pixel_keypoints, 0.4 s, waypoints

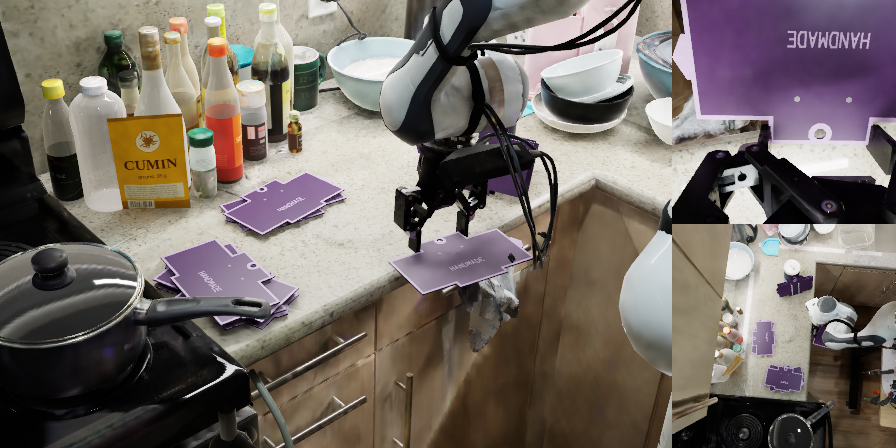R 150 25 1327, 0 85 52, -88 25 -41, 79. Camera 764, 0 -84 -54

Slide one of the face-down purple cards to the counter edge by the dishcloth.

R632414510653514502598527519
